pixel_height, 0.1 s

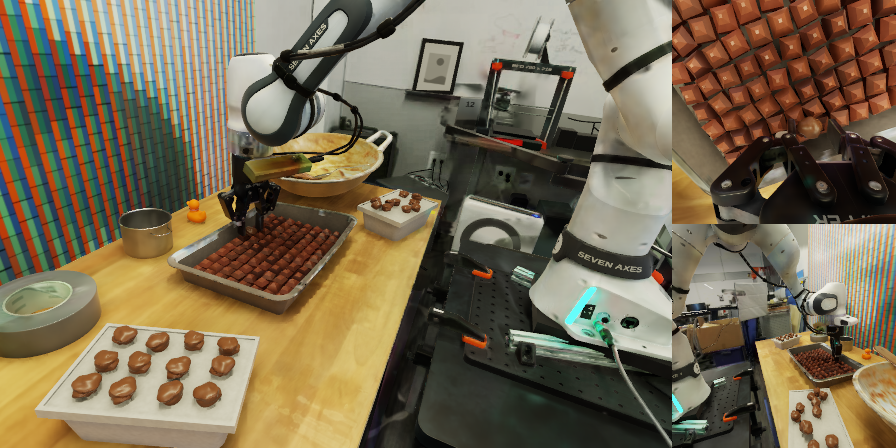R -147 378 719, 0 100 0, -71 0 -71, 37. Camera 417, 5 44 90, 99 -11 0

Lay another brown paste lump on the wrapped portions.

R253218063500500500499
